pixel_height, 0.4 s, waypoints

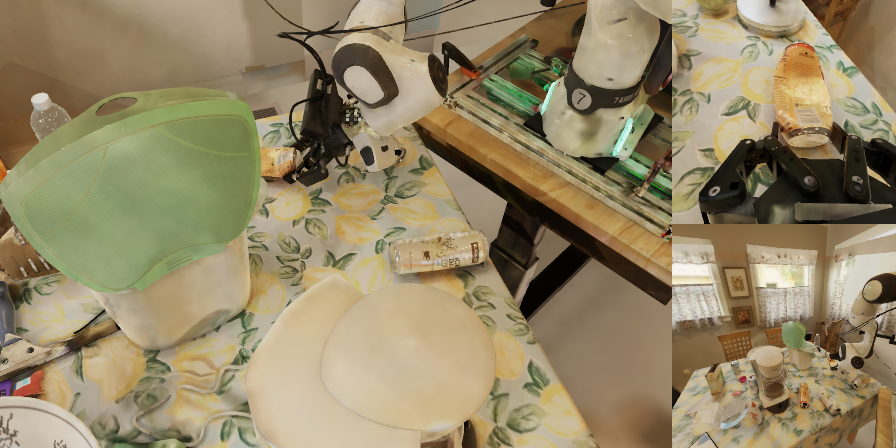R -85 796 791, -70 70 14, 9 -11 99, 66. Camera 823, 0 78 63, 100 0 0

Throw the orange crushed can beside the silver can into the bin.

R291152060500498499499
